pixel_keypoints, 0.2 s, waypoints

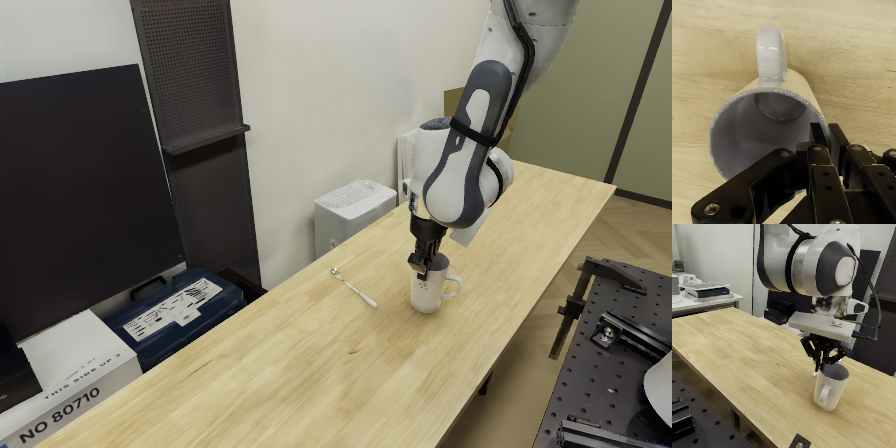R 191 108 960, 4 82 57, -54 49 -68, 6. Camera 707, 0 -85 -52

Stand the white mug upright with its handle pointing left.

R584496470583562469579569474
